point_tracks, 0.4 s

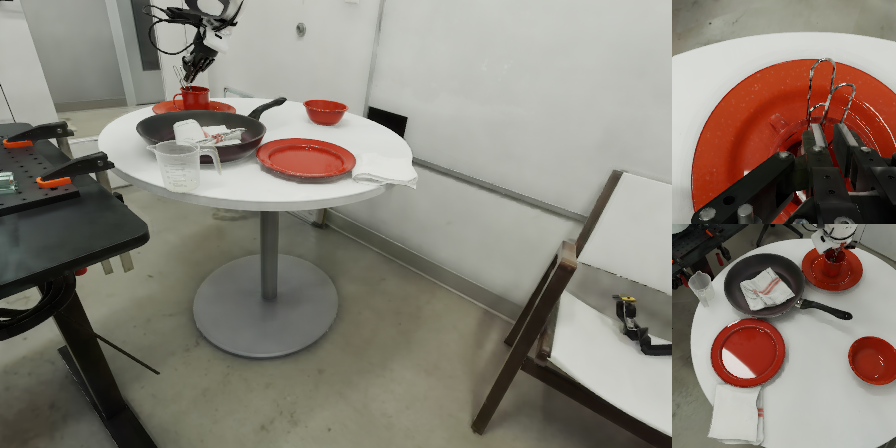R -470 -465 1071, -64 53 55, 32 -47 83, 14. Camera 340, 11 -84 -53
0: (205.4, 48.0, 1.005)
1: (185.7, 79.3, 1.057)
2: (192.8, 78.2, 1.085)

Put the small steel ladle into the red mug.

0: (205.1, 47.9, 1.004)
1: (186.9, 79.2, 1.061)
2: (191.3, 78.5, 1.078)
